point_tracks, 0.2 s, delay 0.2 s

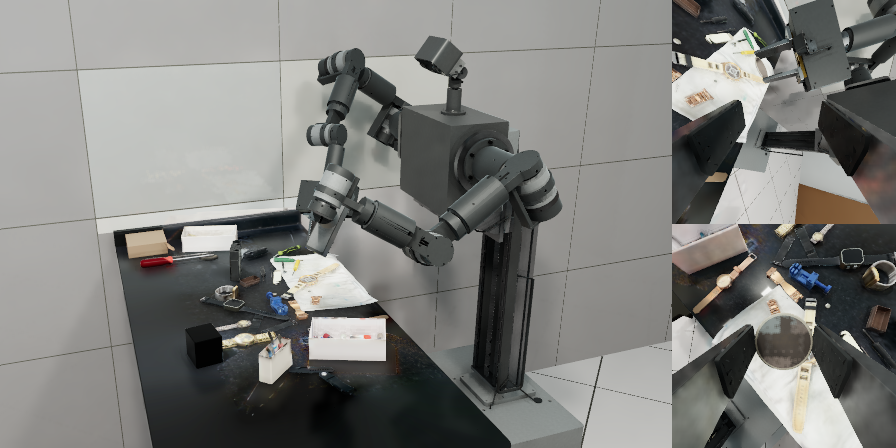R -43 45 1863, -17 97 -20, -91 -8 41, 47. L -3 7 1694, 8 12 99, 43 -90 7, 62. Camera 811, 0 -94 -34
0: (327.6, 197.5, 1.886)
1: (331.2, 242.0, 1.849)
2: (308.4, 239.7, 1.876)
10: (330.3, 221.0, 1.575)
11: (341.9, 211.8, 1.697)
12: (327.2, 242.2, 1.691)

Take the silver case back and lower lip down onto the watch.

0: (316.1, 215.7, 1.890)
1: (321.2, 261.5, 1.886)
2: (300.9, 257.9, 1.911)
10: (329.6, 222.2, 1.579)
11: (328.7, 236.6, 1.696)
12: (319.3, 247.4, 1.682)
